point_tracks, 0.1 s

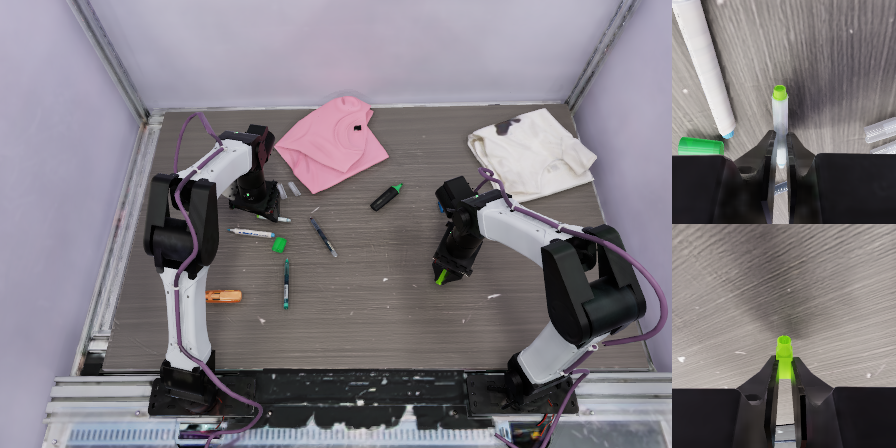R 226 110 999, -2 43 90, 87 45 -19, 11. L -149 -18 1100, -5 49 87, 17 -86 49, 8. Camera 966, -3 -49 -87
0: (456.8, 254.8, 0.891)
1: (435.7, 272.4, 1.002)
2: (449.0, 279.2, 0.996)
10: (268.3, 187.8, 0.995)
11: (273.8, 211.2, 1.107)
12: (270.9, 221.3, 1.093)

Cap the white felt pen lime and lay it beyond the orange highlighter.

0: (445.0, 260.1, 0.858)
1: (407.1, 277.2, 0.957)
2: (415.4, 281.5, 0.960)
10: (268.1, 193.3, 0.944)
11: (279.2, 211.1, 1.060)
12: (276.1, 219.1, 1.053)
